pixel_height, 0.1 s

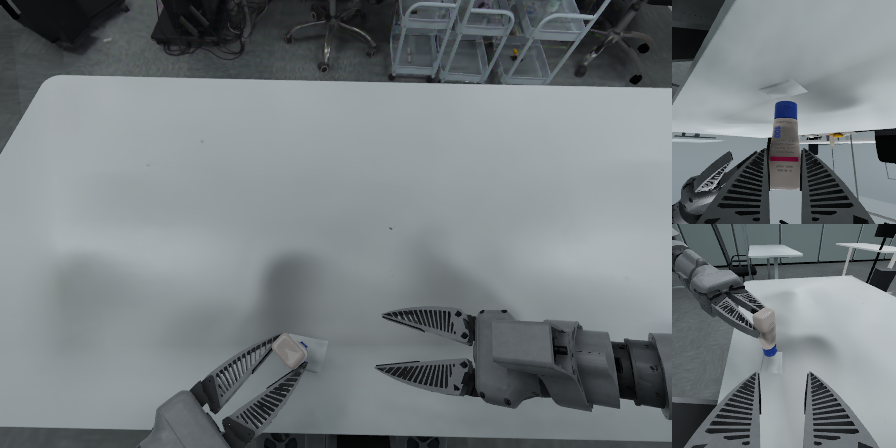R 80 476 48, -80 57 16, 19 0 98, 60. L -65 484 29, 67 35 66, -70 1 71, 42. Camera 589, 1 90 44, 100 -1 0

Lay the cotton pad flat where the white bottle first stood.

R395344117499500500502 L290355104500500500458
